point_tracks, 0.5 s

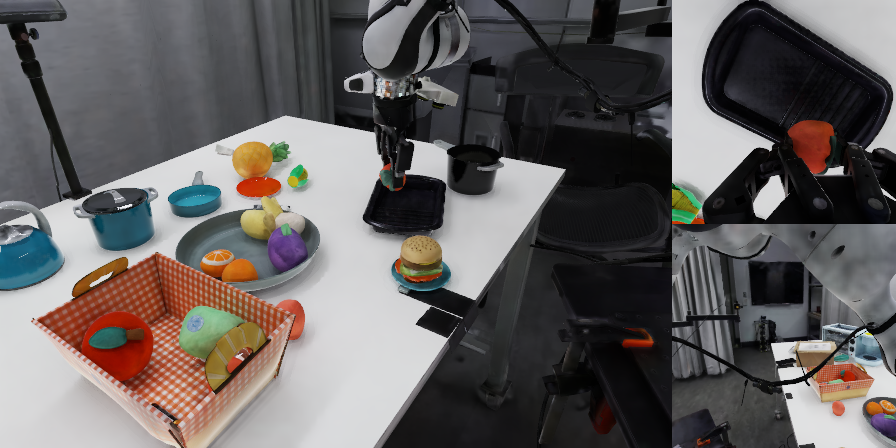R 113 -91 914, 6 87 48, 27 45 -85, 45. Camera 458, -3 -87 -49
0: (393.4, 118.6, 0.856)
1: (387.2, 172.2, 0.942)
2: (399.5, 184.3, 0.887)

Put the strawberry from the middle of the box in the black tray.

0: (394.9, 135.2, 0.900)
1: (390.7, 188.4, 0.969)
2: (395.3, 193.2, 0.949)
